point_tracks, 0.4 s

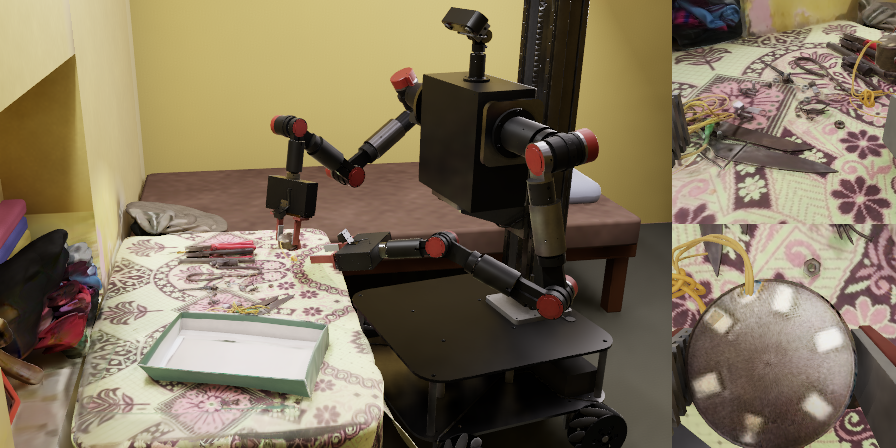R -130 37 2002, -11 98 15, -77 -18 61, 50. L -33 72 1837, -89 7 45, 41 -32 85, 70. Camera 855, 0 -94 -34
0: (291.6, 193.3, 1.984)
1: (297.1, 240.5, 1.981)
2: (277.7, 235.5, 2.024)
10: (367.1, 250.9, 1.783)
11: (330.0, 247.0, 1.875)
12: (314.5, 260.3, 1.798)

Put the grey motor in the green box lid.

0: (303.3, 199.4, 1.921)
1: (298.0, 246.4, 1.910)
2: (288.6, 244.4, 1.923)
10: (357.2, 245.9, 1.804)
11: (323.8, 240.6, 1.902)
12: (305.5, 252.3, 1.828)
